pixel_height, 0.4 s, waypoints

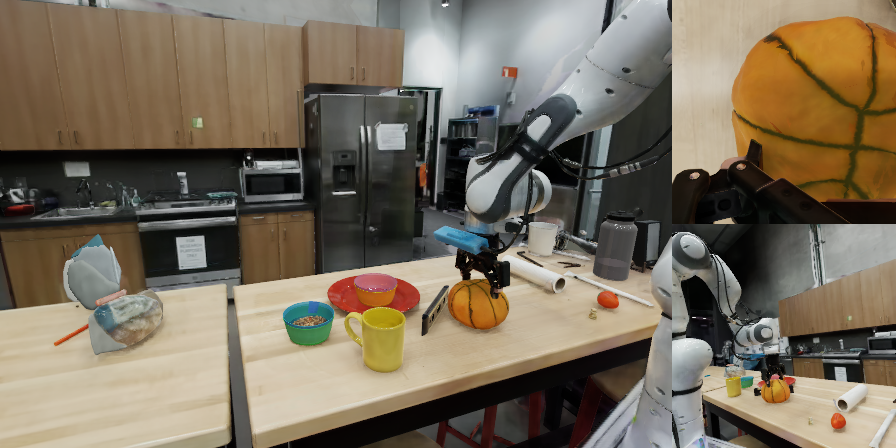R 351 382 796, 2 100 -1, -39 2 92, 88. Camera 451, 0 24 97, 100 1 0

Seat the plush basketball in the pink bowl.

R479298063501501503499
